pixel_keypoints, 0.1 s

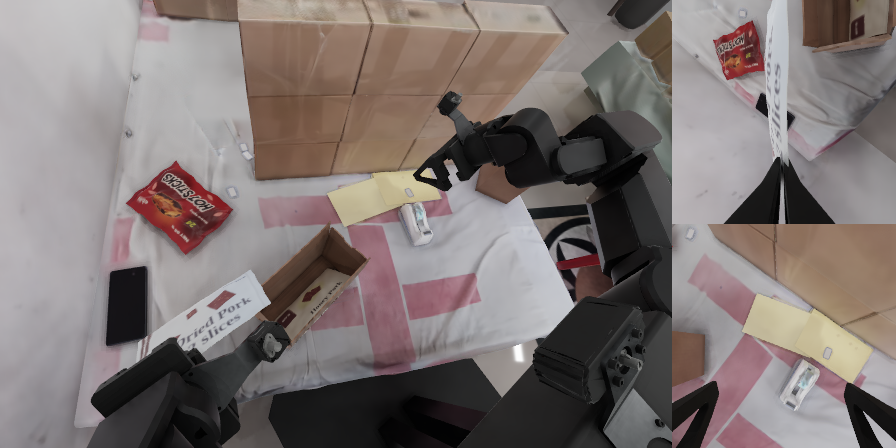R 195 -123 587, -48 6 88, 68 -60 42, 99. L -167 149 319, -39 -5 92, 47 85 24, 2. Base. Camera 711, 17 -42 -89

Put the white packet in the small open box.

R653382500580432500612387500 L376727563386673543377655553 B500500501
